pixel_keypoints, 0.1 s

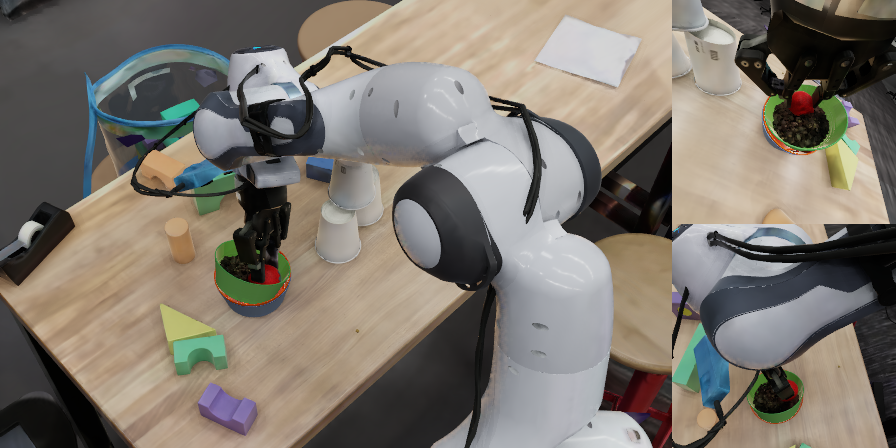R -110 69 1302, -1 90 43, -40 39 -83, 40. Camera 1130, 0 -63 -78

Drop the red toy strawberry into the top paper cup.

R425461503433560496421576508
